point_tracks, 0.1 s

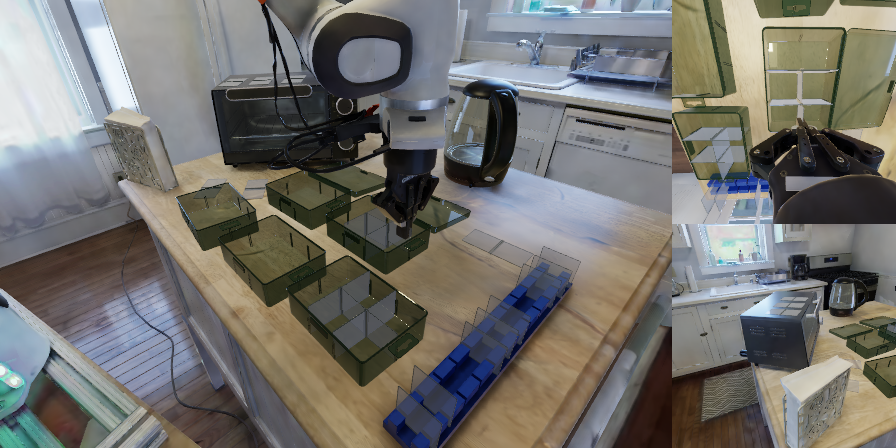R 112 9 577, 4 84 55, 77 -38 51, 2. Camera 384, -4 -84 -54
0: (408.9, 161.9, 0.511)
1: (399.4, 232.3, 0.571)
2: (408.3, 227.2, 0.583)

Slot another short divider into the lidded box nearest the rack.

0: (407.7, 168.4, 0.517)
1: (398.7, 237.4, 0.577)
2: (406.9, 232.6, 0.588)
